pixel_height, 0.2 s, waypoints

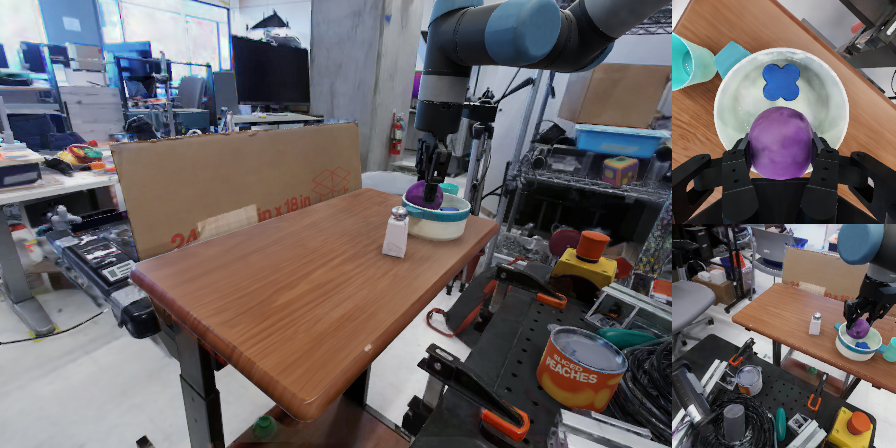R 176 172 603, -1 100 0, 0 0 -100, 46. Camera 251, 2 38 92, 100 -6 0

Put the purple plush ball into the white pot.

R424201057499500500460
